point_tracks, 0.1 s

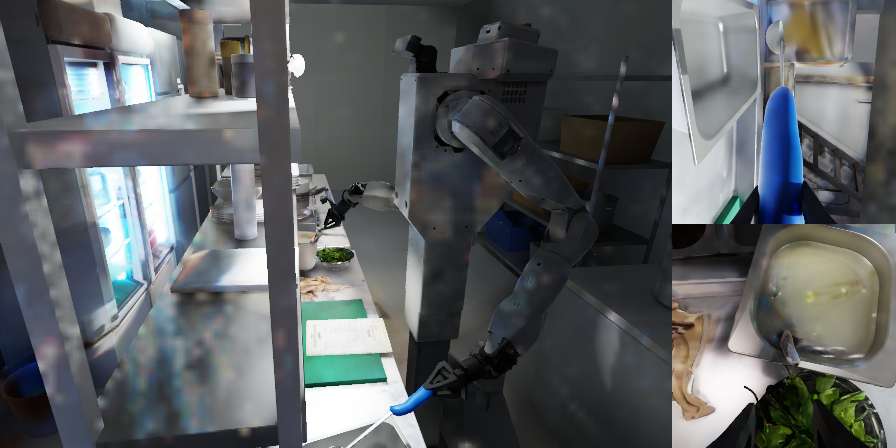R -44 6 1831, -65 70 31, 0 -40 92, 32. L 219 395 966, -91 26 -33, -12 -91 -39, 20. Camera 856, 0 -94 -34
0: (343.7, 206.6, 1.794)
1: (326.2, 227.7, 1.807)
2: (326.4, 223.1, 1.855)
10: (468.4, 370.7, 1.005)
11: (427.7, 383.3, 0.959)
12: (428.2, 395.8, 0.974)

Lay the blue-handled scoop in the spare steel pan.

0: (340.7, 206.8, 1.820)
1: (324.7, 228.8, 1.824)
2: (323.7, 224.9, 1.868)
10: (472.7, 380.9, 1.003)
11: (429.5, 395.7, 0.972)
12: (430.1, 401.7, 0.980)
